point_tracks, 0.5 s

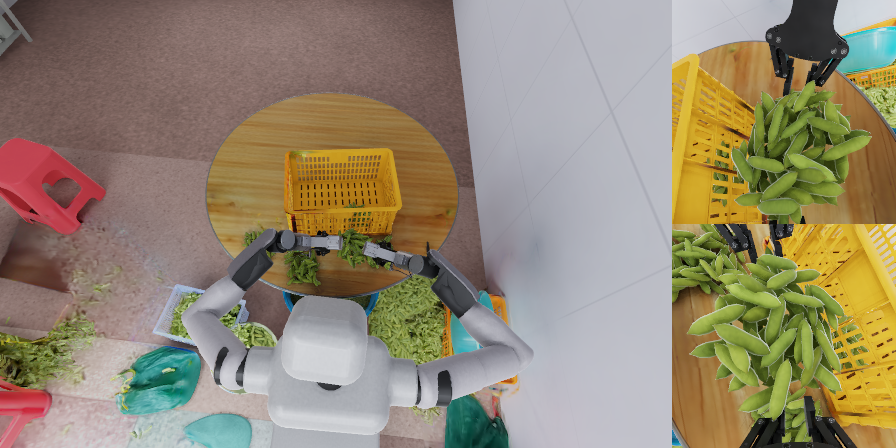R 138 96 1272, -48 -12 87, 34 -94 6, 17. L -18 72 1275, 58 8 81, -4 100 -7, 17. Camera 1309, 2 -51 -86
0: (394.6, 257.2, 1.168)
1: (372.2, 255.3, 1.271)
2: (375.6, 245.8, 1.273)
10: (310.0, 242.6, 1.178)
11: (330.9, 249.0, 1.274)
12: (331.3, 238.7, 1.277)

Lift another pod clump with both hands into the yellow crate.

0: (393.6, 253.1, 1.155)
1: (370.1, 251.5, 1.256)
2: (373.4, 241.6, 1.258)
10: (312.4, 239.5, 1.165)
11: (333.9, 246.4, 1.260)
12: (334.3, 235.9, 1.262)
